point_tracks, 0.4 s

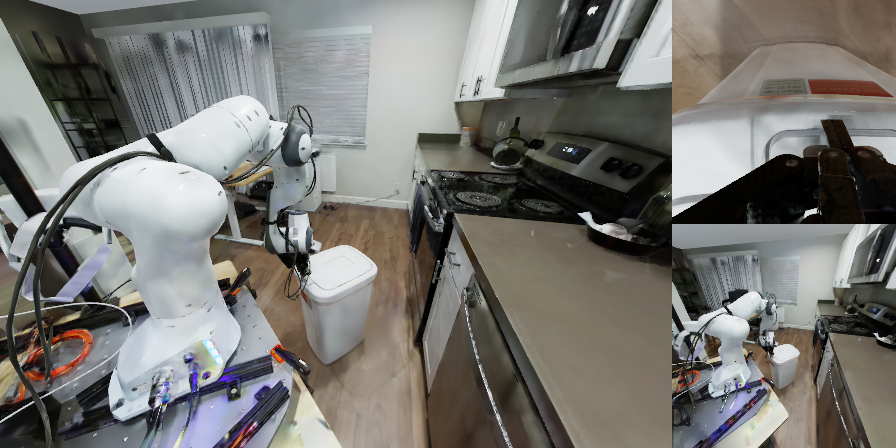R -153 263 1069, 0 90 44, -57 -36 74, 0. Camera 401, 0 -89 -46
0: (302.0, 258.3, 1.016)
1: (304.7, 280.5, 1.061)
2: (302.8, 278.2, 1.076)

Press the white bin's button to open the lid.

0: (301.4, 258.8, 1.016)
1: (304.2, 280.6, 1.063)
2: (302.2, 278.2, 1.078)
